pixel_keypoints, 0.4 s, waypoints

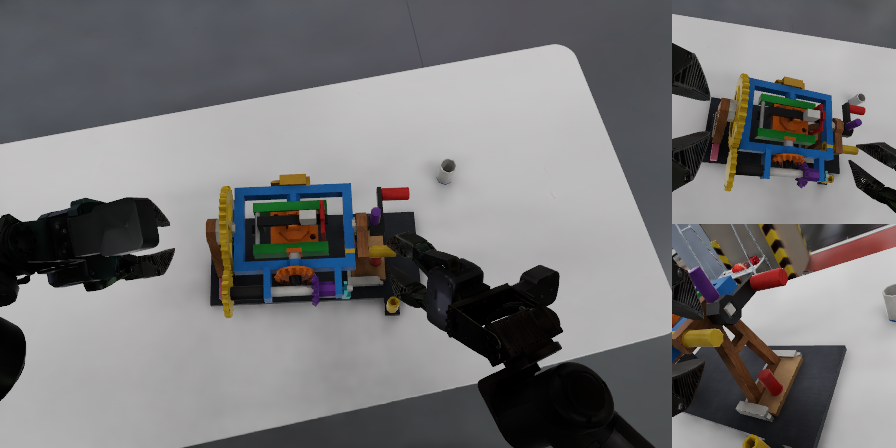R 77 47 994, -54 -32 78, 2 92 39, 35. L -210 17 835, 39 -3 92, 20 98 -5, 29. Camera 1099, 0 -37 -93

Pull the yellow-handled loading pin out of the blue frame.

R600591511547516509547571510 L259529500332553500325489500
